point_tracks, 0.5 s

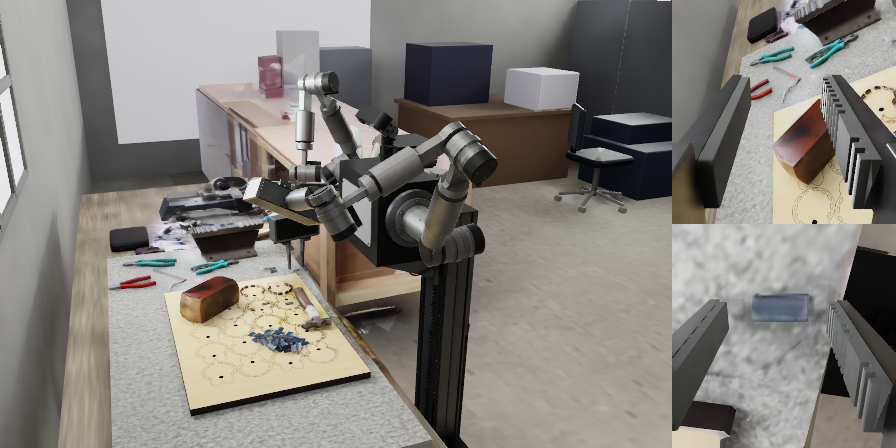R -132 131 2005, 1 94 34, 87 -17 47, 39. L -170 -39 1410, -47 5 88, 84 34 43, 28. Base. Head 0 51. Camera 835, 0 -94 -34
0: (294.8, 229.7, 1.964)
1: (287.8, 265.7, 1.991)
2: (303.9, 262.1, 2.018)
10: (283.1, 203.2, 1.305)
11: (271.7, 210.8, 1.421)
12: (253.5, 203.6, 1.400)
base: (0.000, 0.000, 0.000)
head: (0.000, 0.899)

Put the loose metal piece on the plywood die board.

0: (294.8, 231.9, 1.966)
1: (287.8, 267.9, 1.993)
2: (303.9, 264.2, 2.021)
10: (283.1, 203.2, 1.305)
11: (271.4, 210.8, 1.420)
12: (253.7, 203.7, 1.400)
head: (0.000, 0.897)
